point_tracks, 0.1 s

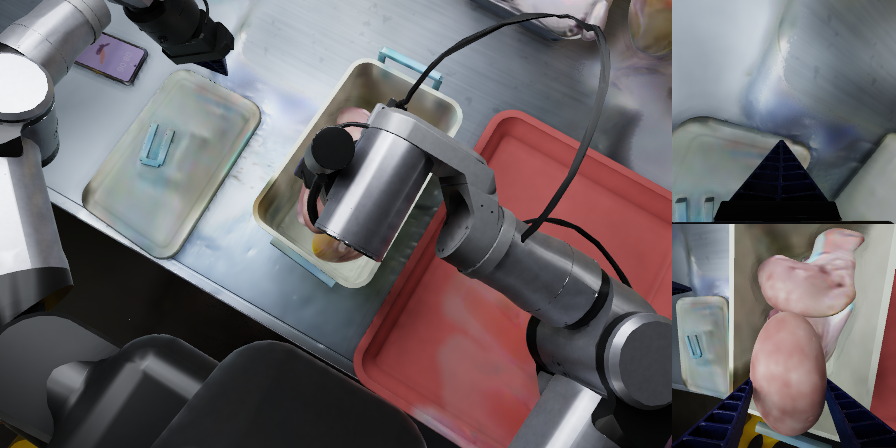R 5 -46 716, -10 -10 99, 86 49 14, 73. L -205 -283 933, 28 15 95, 96 -4 -28, 0. Camera 914, 0 -20 -98
0: (350.4, 195.1, 0.598)
1: (311.2, 174.6, 0.710)
2: (367.7, 207.4, 0.723)
10: (188.3, 38.3, 0.819)
11: (229.5, 69.8, 0.930)
12: (219.7, 71.1, 0.936)

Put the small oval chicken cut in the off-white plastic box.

0: (327.6, 191.3, 0.602)
1: (303.7, 181.8, 0.717)
2: (336.2, 197.9, 0.724)
10: (188.4, 38.3, 0.819)
11: (229.7, 69.8, 0.930)
12: (219.8, 71.1, 0.936)
